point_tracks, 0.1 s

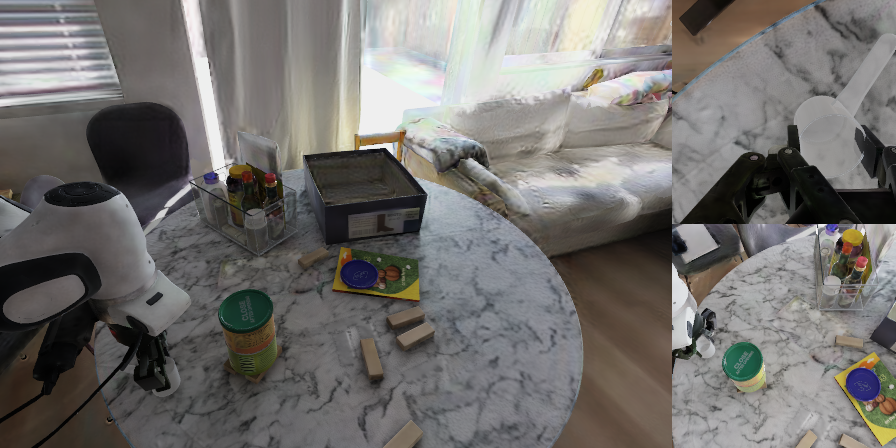R -286 245 610, -1 82 57, -31 -55 78, 47. Camera 592, 1 -82 -58
0: (142.0, 323.9, 0.542)
1: (161.8, 390.4, 0.585)
2: (164.0, 355.7, 0.636)

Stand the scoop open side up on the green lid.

0: (134.3, 305.0, 0.519)
1: (156.0, 368.2, 0.572)
2: (157.7, 347.4, 0.603)
